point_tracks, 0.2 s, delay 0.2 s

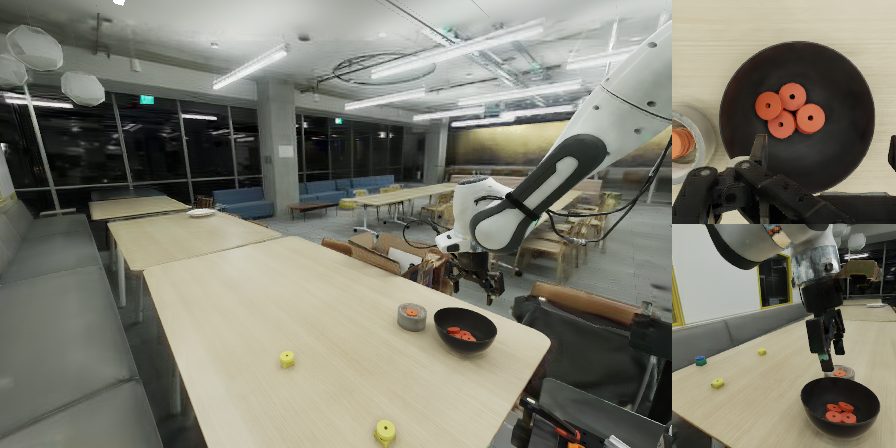R 384 210 763, 18 91 37, 64 18 -75, 84. Camera 547, -1 -97 -24
0: (472.6, 261.9, 0.718)
1: (454.4, 291.7, 0.802)
2: (492.1, 305.9, 0.724)

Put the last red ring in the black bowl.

done
